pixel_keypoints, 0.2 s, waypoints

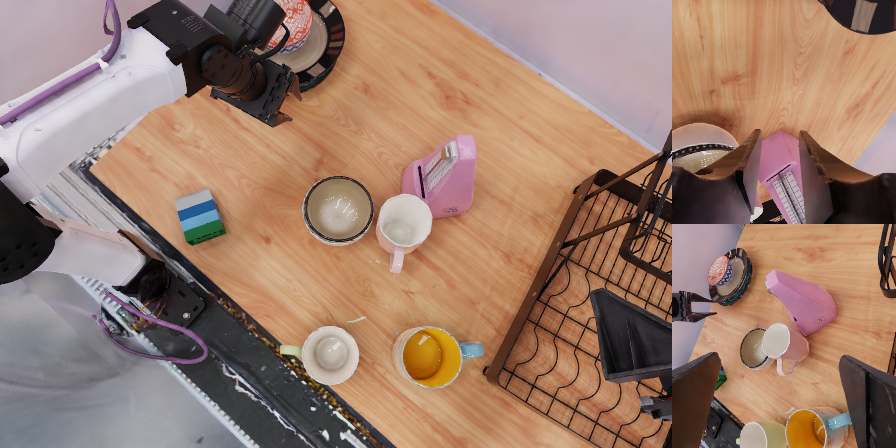R 270 80 397, 0 -85 53, 80 32 51, 86. L -75 -185 683, 16 -9 98, 47 -87 -16, 28. Camera 763, 0 -25 -97

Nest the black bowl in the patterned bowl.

R853856500770613499823651499 L435369490468380496449412490
